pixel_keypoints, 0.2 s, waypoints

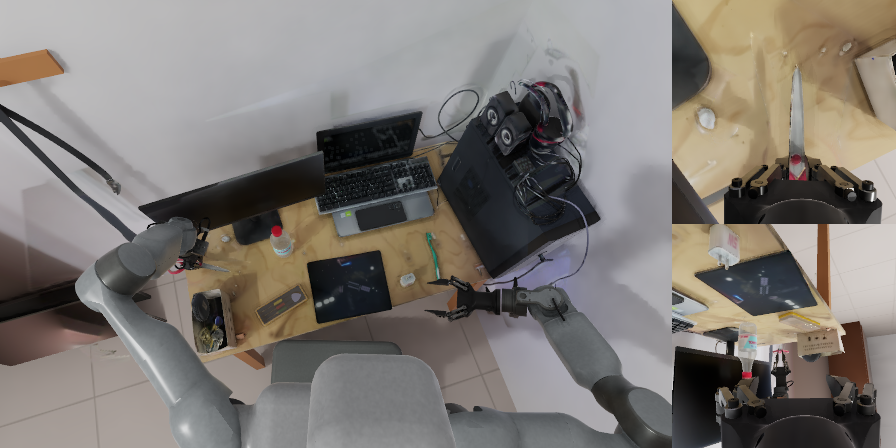R 262 206 1185, -93 -1 38, -16 91 -37, 79. L -456 135 1404, -6 36 93, -23 90 -36, 19. Camera 1406, 0 -37 -93

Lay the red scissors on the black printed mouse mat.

R636613500593581501591636499 L356546500364565502366557497
